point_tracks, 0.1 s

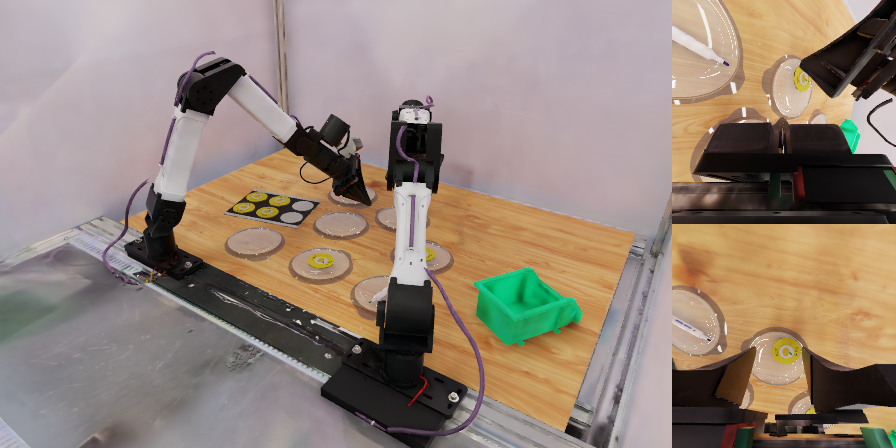R 200 -86 1296, 22 48 85, 91 22 -36, 75. L 79 -63 1266, 74 44 51, 66 -37 -65, 0. Camera 621, 0 -87 -49
0: (408.2, 164.2, 1.194)
1: (395.4, 187.5, 1.312)
2: (430.4, 194.5, 1.279)
10: (332.0, 176.3, 1.205)
11: (369.8, 197.7, 1.260)
12: (364.3, 200.9, 1.272)

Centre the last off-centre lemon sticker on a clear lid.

0: (408.3, 170.4, 1.191)
1: (394.4, 195.7, 1.307)
2: (429.7, 202.9, 1.273)
10: (332.0, 176.3, 1.205)
11: (369.8, 197.8, 1.260)
12: (364.3, 201.0, 1.273)
